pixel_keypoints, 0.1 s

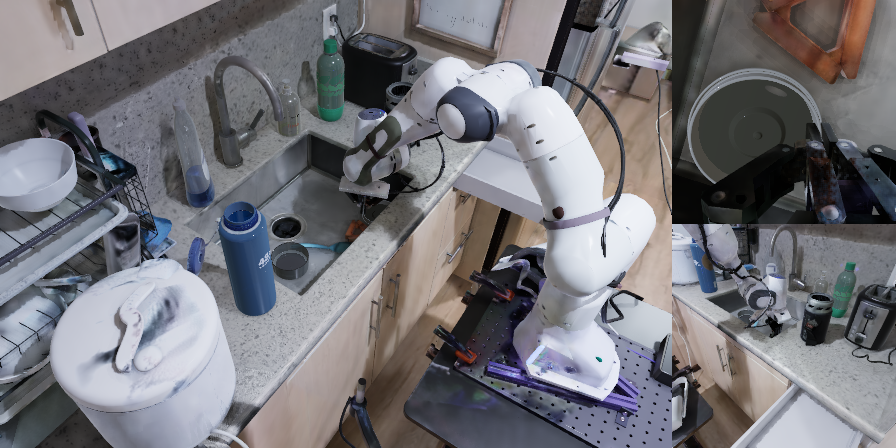R 86 -45 1560, -1 70 71, -97 -17 16, 7. Camera 1095, 0 -70 -71

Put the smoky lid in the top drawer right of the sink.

R530408468531457470526455469
